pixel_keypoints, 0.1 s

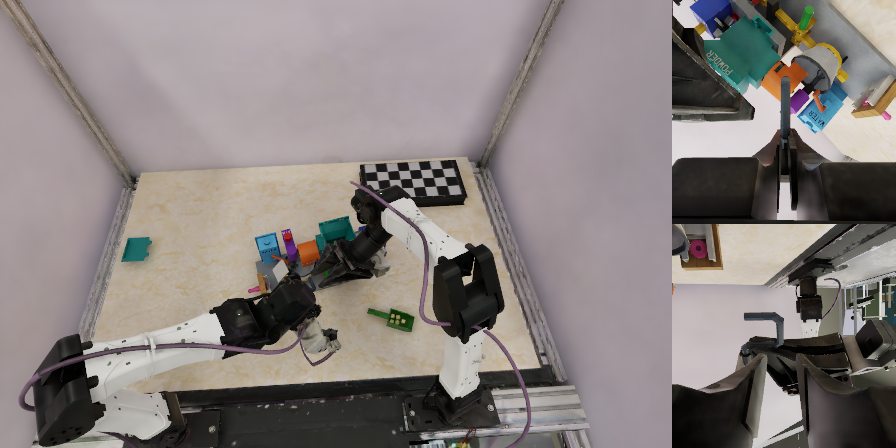R -30 117 863, -64 69 34, 45 69 -56, 32. L -87 126 866, 32 -18 93, -64 69 35, 8. Camera 983, 0 -56 -83

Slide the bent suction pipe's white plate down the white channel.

R525522483484561495497592495 L432608507457590503462580507
